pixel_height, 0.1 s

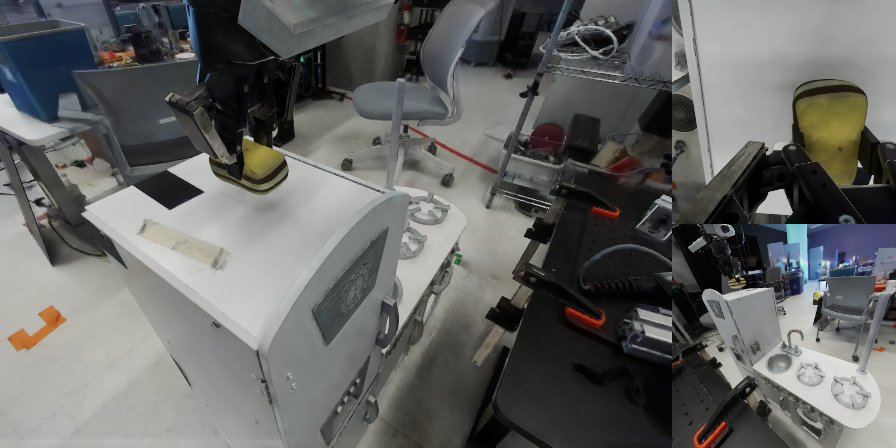R -92 180 320, -10 99 11, -53 4 -85, 40. Camera 623, 1 65 76, 100 -1 0

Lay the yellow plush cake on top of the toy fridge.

R244157443504503500460
